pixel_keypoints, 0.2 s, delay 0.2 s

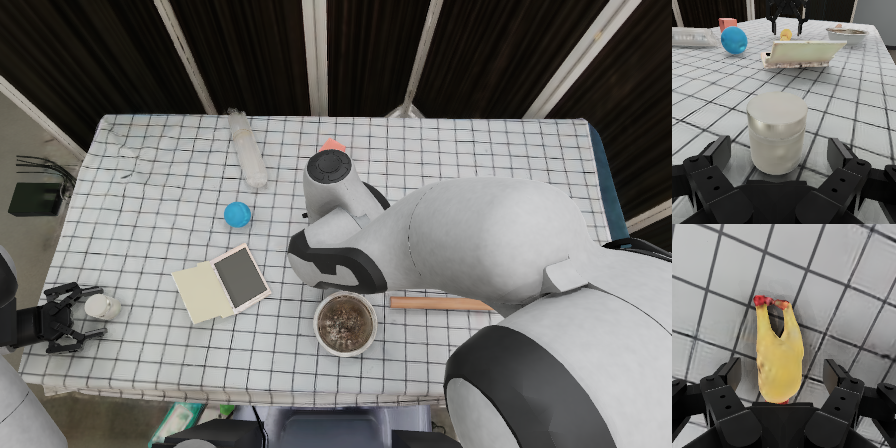R -15 36 855, -1 38 92, 27 89 -37, 72. L -515 190 796, 88 -15 44, 33 87 -37, 85. Camera 830, 1 -38 -92

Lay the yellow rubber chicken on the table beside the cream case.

R494493502489498500498547504 L200651499270661500264594498
